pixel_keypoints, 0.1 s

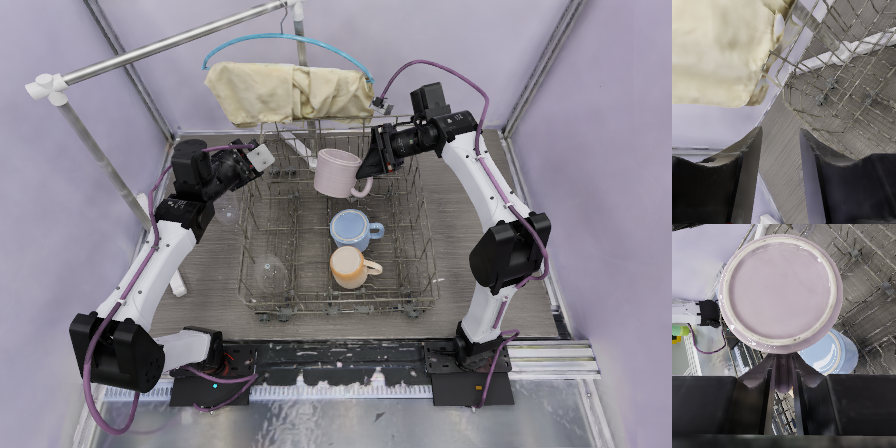R 59 -119 831, -87 16 46, 41 -27 87, 15. L -212 -155 852, 42 -59 68, 54 77 34, 38. Camera 953, -2 -50 -87

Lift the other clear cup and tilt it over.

R578406525528427540531422522 L366432525409416526394390540
